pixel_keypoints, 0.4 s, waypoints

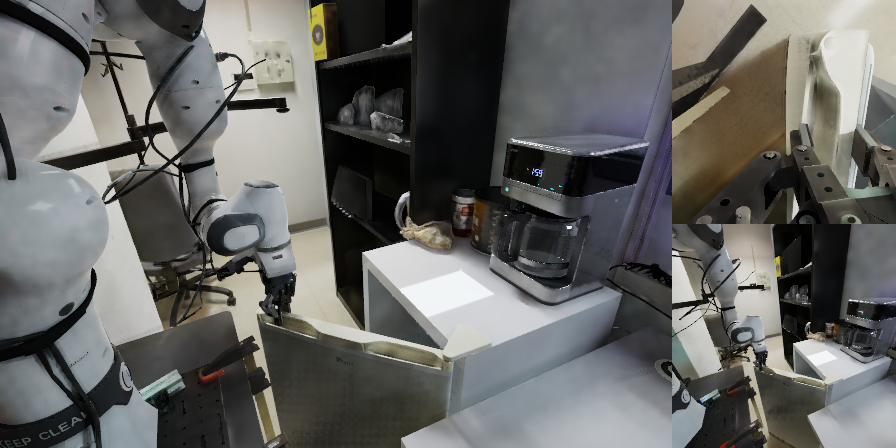R -130 228 814, 6 91 41, 37 -41 84, 33. Camera 528, -7 -91 -41

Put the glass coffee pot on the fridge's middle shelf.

R431593436433670431444644446
